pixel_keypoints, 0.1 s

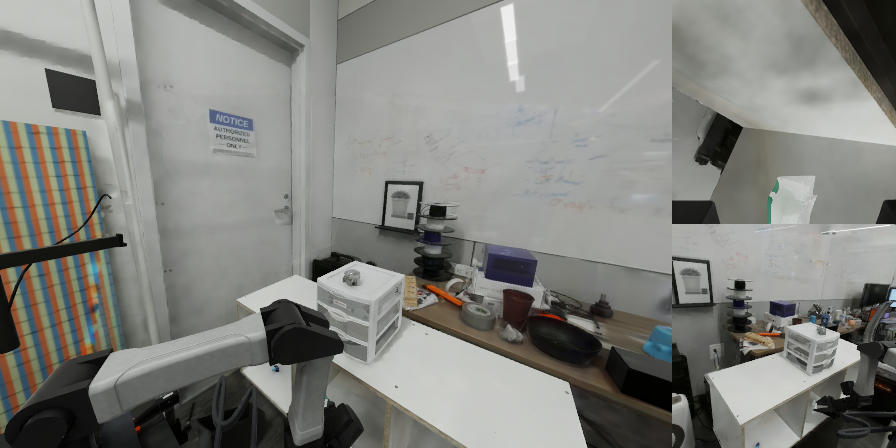R -34 514 640, 6 43 90, -93 36 -11, 26. Camera 444, 2 -98 -19

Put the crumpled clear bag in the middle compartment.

R482780577497758558492764564
